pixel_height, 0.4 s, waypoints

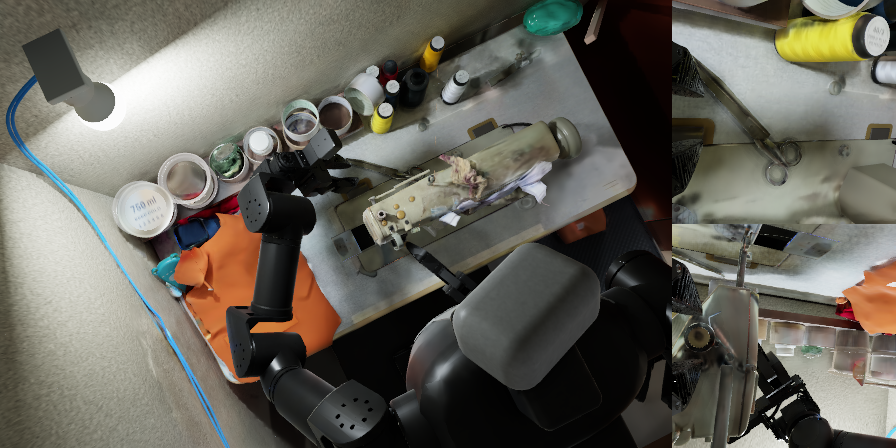R 160 1146 49, -76 4 64, -9 -99 -5, 35. L 34 1199 220, 64 75 16, 45 -20 -87, 32. Camera 1269, 0 100 8, 100 0 0

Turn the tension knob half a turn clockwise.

R409245123500500500493 L351173070500500500501
